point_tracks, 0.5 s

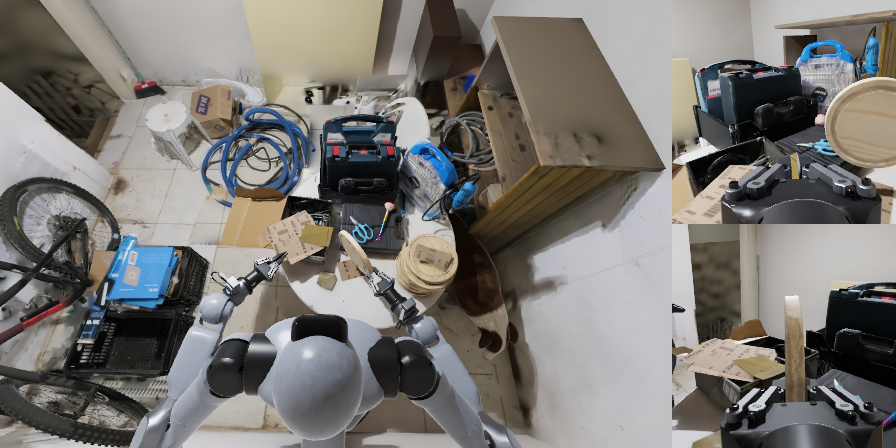R 116 161 1078, -56 -65 52, 82 -54 20, 19. L -187 111 1058, 66 -54 52, 72 63 -27, 8. Camera 1247, 2 -41 -91
0: (387.4, 290.9, 1.015)
1: (362.6, 269.5, 1.074)
2: (370.8, 263.5, 1.082)
10: (259.7, 274.1, 0.996)
11: (288.2, 256.3, 1.054)
12: (283.2, 251.4, 1.062)

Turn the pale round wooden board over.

0: (387.0, 298.3, 1.020)
1: (364.6, 274.5, 1.077)
2: (368.5, 271.0, 1.074)
10: (253.0, 272.7, 0.990)
11: (281.1, 253.4, 1.049)
12: (275.7, 248.7, 1.056)
